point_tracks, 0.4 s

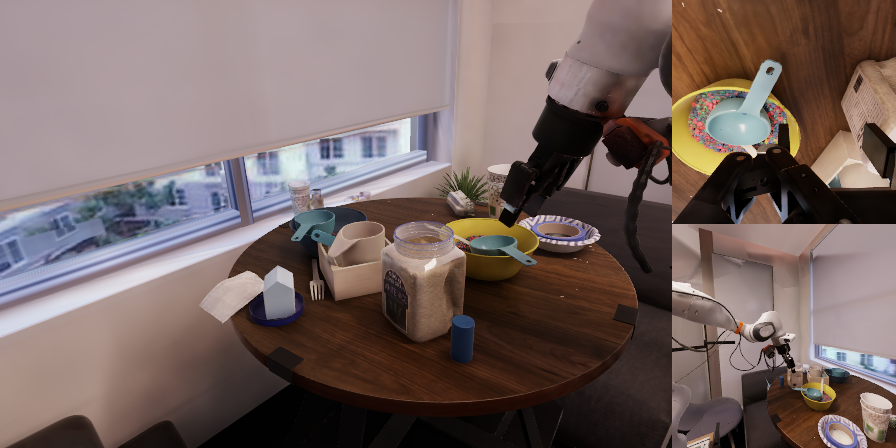R 269 -14 581, -17 77 61, -81 25 -53, 56. Camera 393, -7 -92 -38
0: (562.3, 140.2, 0.508)
1: (534.1, 208.4, 0.602)
2: (504.6, 220.6, 0.561)

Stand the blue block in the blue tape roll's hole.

0: (557.0, 158.4, 0.467)
1: (530.5, 227.2, 0.562)
2: (497.1, 243.0, 0.524)
